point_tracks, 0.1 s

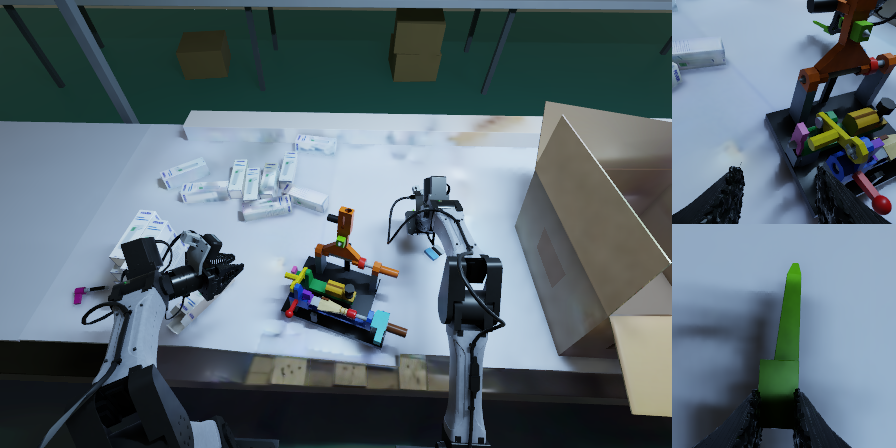R 245 6 1046, -4 14 99, 100 -6 5, 17. L -228 89 772, 69 -22 69, 69 48 -54, 38. Camera 872, -1 -62 -78
0: (428.6, 220.0, 0.927)
1: (410.5, 226.2, 1.045)
2: (422.6, 225.5, 1.047)
10: (180.9, 281.6, 0.689)
11: (241.4, 270.7, 0.756)
12: (227.6, 256.6, 0.788)

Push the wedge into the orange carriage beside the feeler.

0: (427.2, 214.6, 0.893)
1: (410.0, 221.7, 1.010)
2: (416.6, 221.2, 1.012)
10: (181.8, 279.8, 0.677)
11: (244.4, 269.7, 0.738)
12: (231.2, 258.8, 0.776)
